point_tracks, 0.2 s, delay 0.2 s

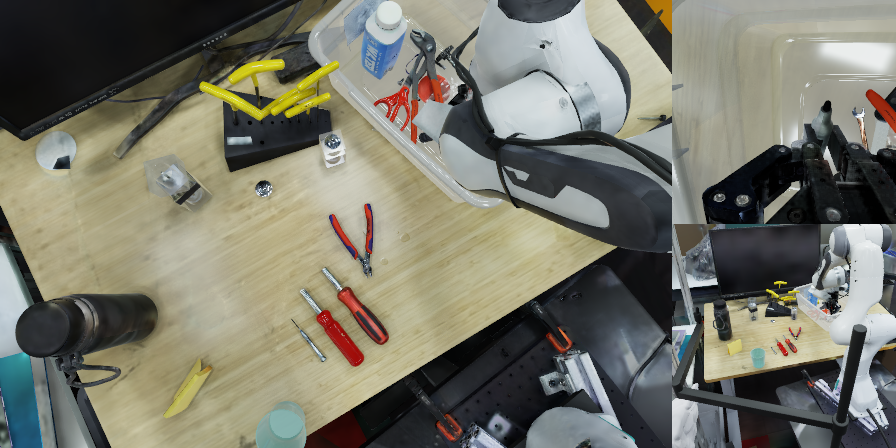R 240 -136 709, 17 22 96, -67 -69 28, 17. Camera 746, 0 -16 -99
0: (491.4, 109.4, 0.594)
1: (486.5, 150.7, 0.704)
2: (469.9, 137.0, 0.714)

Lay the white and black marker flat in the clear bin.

0: (489.8, 117.4, 0.615)
1: (483.2, 152.3, 0.727)
2: (474.3, 144.9, 0.733)
